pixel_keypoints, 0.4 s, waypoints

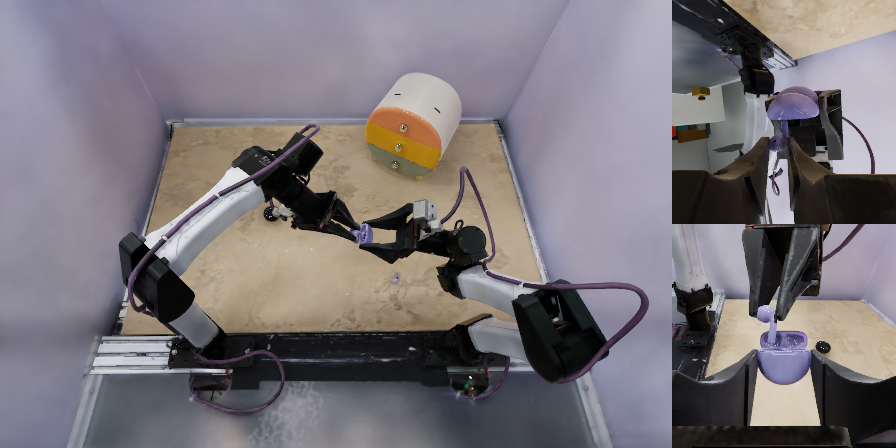R 69 22 796, -97 -20 -12, 14 -90 41, 49. L 28 15 766, 62 52 59, 40 -86 33, 17. Camera 950, 0 -49 -87

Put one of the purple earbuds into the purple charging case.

R584532500531524511532507489 L475465504515504504512516512
